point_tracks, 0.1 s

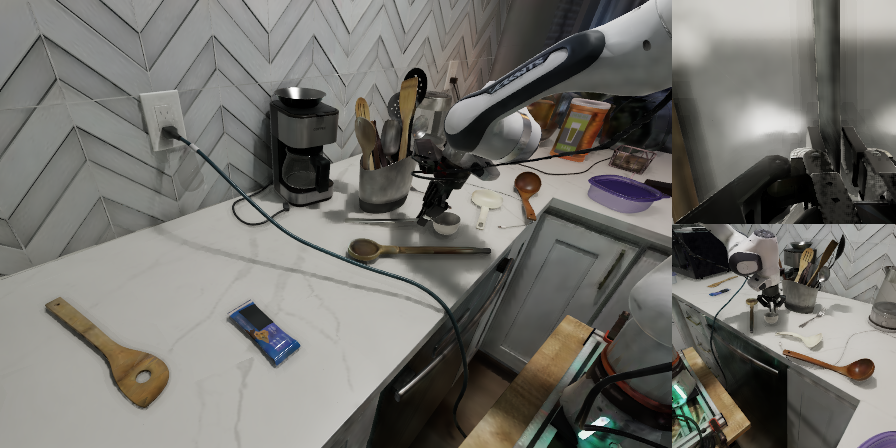R 220 -13 845, -37 76 54, 12 -54 83, 13. Camera 468, 6 -84 -54
0: (448.0, 179.9, 0.781)
1: (422.8, 222.3, 0.832)
2: (421.6, 215.5, 0.859)

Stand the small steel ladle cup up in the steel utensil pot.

0: (448.6, 180.5, 0.779)
1: (423.3, 221.7, 0.836)
2: (422.5, 217.6, 0.852)
